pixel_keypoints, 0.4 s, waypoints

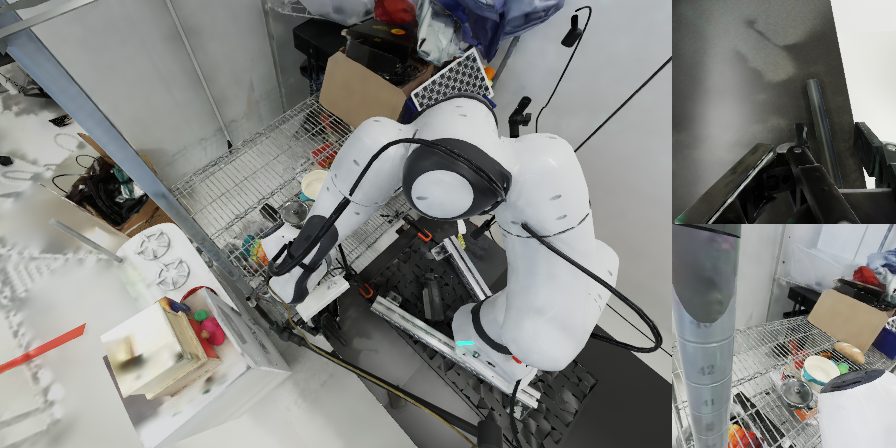R -13 299 872, 40 83 39, -77 54 -35, 39. Camera 961, 0 -46 -89

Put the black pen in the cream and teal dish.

R478613500499657492493663508
